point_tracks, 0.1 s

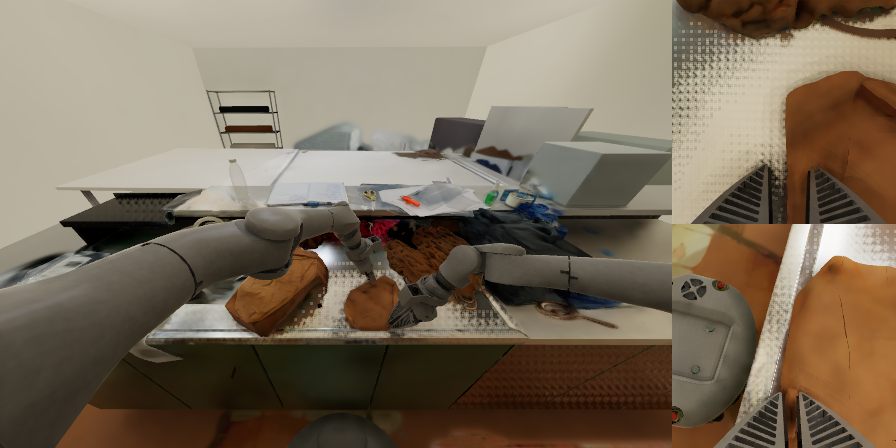R 193 340 639, -42 75 51, -23 -64 73, 8. L 153 240 810, 37 72 59, 40 46 -80, 26. Base. Camera 661, 0 -84 -54
0: (415.3, 305.5, 0.577)
1: (394.6, 328.3, 0.629)
2: (390.9, 319.7, 0.650)
10: (363.6, 263.3, 0.738)
11: (374.4, 283.6, 0.791)
12: (368.6, 276.2, 0.828)
base: (0.000, 0.000, 0.000)

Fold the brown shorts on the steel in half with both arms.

0: (415.4, 305.5, 0.577)
1: (394.1, 327.0, 0.632)
2: (391.4, 320.9, 0.647)
10: (363.6, 263.3, 0.738)
11: (374.5, 283.7, 0.791)
12: (368.5, 276.0, 0.829)
base: (0.000, 0.000, 0.001)
